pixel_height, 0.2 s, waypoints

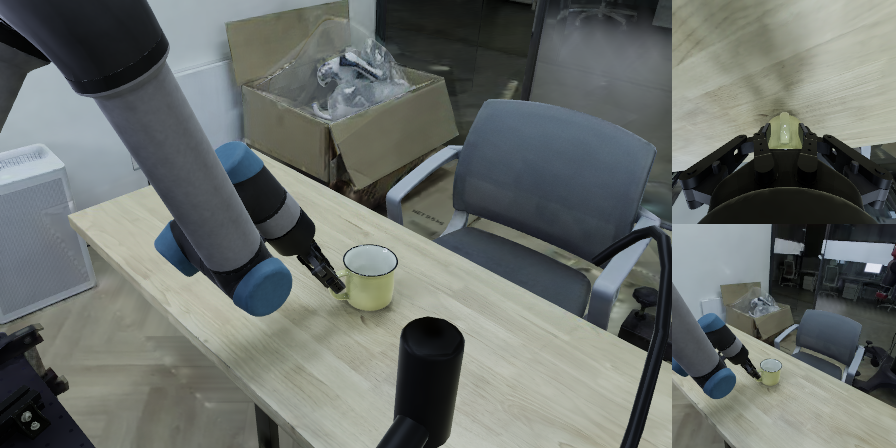R -10 616 799, 49 85 20, -38 1 93, 45. Camera 689, 0 54 84, 100 0 0

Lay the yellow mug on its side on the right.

R331276071500500500501
